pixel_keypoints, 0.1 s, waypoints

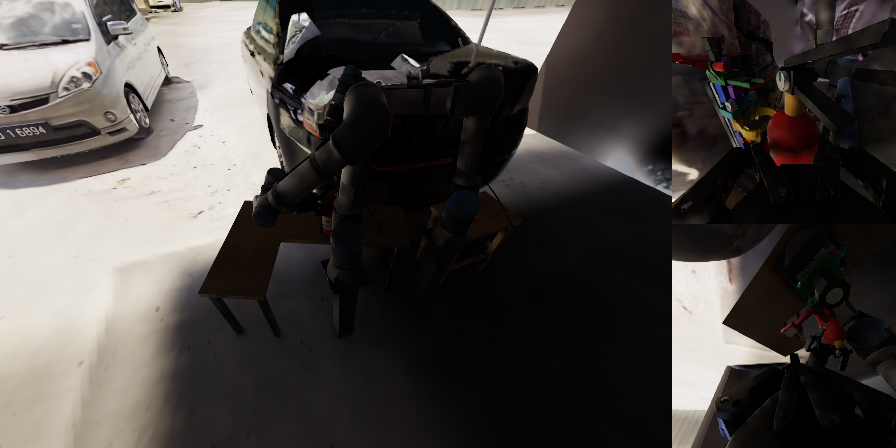R -58 -341 1069, -40 86 31, 69 51 -51, 0. L -26 -90 1065, 85 -7 53, 45 64 -63, 71. Camera 1448, 0 -70 -71

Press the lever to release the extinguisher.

R500329471486370472489371472 L469470500497474513492464489
